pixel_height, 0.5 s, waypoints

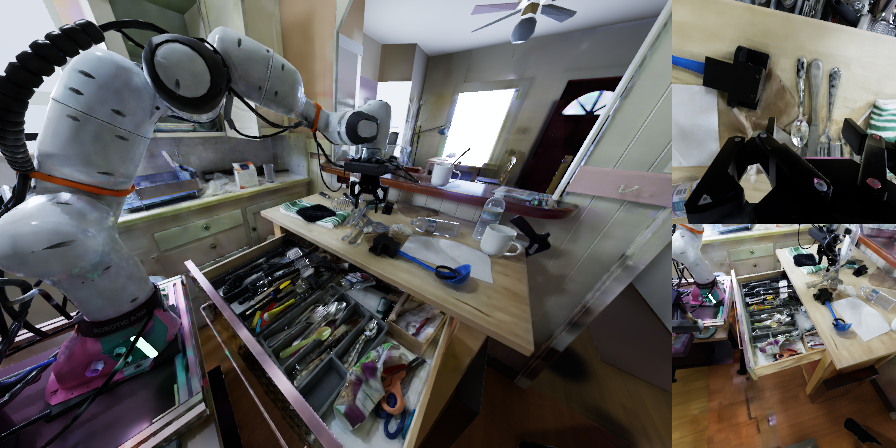R 122 277 666, -2 100 -6, -87 1 50, 76. Camera 405, 1 46 89, 100 -3 0

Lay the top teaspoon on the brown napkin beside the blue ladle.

R363207143499500502512
